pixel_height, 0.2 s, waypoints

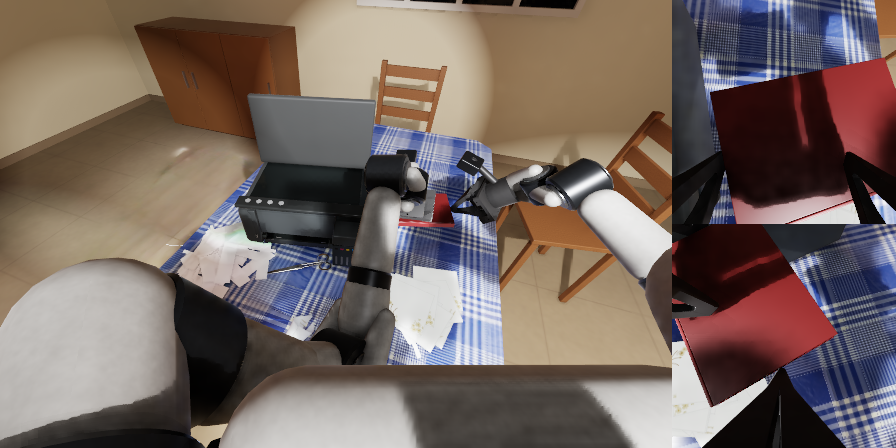R 286 437 486, -53 76 38, 56 -3 83, 0. L 163 437 484, 34 77 53, 93 -17 -34, 89. Base. Camera 633, 0 71 70, 100 0 0

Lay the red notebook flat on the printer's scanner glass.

R444209191498499501500 L395208192498501499499 B500500499
